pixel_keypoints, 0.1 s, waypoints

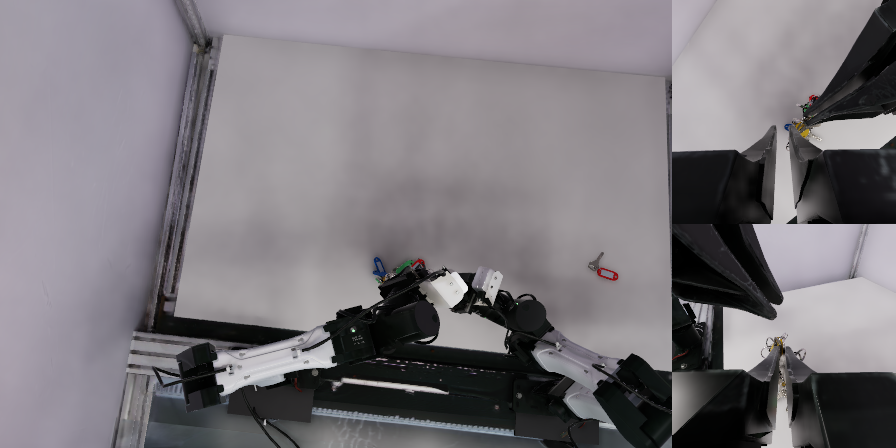R 176 104 1178, -90 -44 -5, 41 -88 24, 1. L 141 92 1136, 48 -56 67, 62 76 20, 9. Camera 1369, 0 -23 -97

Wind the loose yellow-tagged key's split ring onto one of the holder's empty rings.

R644615488587582498590571496 L543636511579587509567566511
